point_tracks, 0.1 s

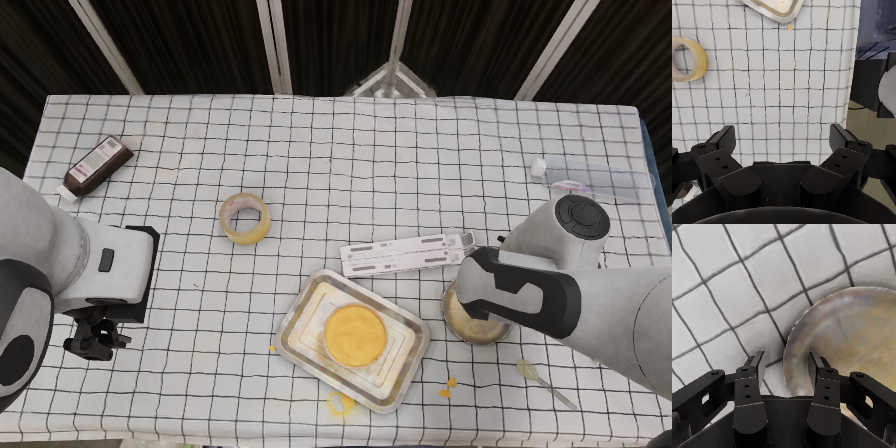R 308 107 860, -1 36 93, -50 81 -31, 40. L -261 99 554, -2 37 93, -3 93 -37, 85. Camera 858, 1 -36 -93
0: (517.3, 261.4, 0.748)
1: (498.8, 265.5, 0.870)
2: (487.0, 291.4, 0.851)
10: (79.4, 277.8, 0.443)
11: (120.5, 345.3, 0.534)
12: (137.6, 262.7, 0.573)

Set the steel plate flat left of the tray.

0: (516.5, 261.7, 0.752)
1: (498.1, 265.8, 0.874)
2: (486.3, 291.5, 0.855)
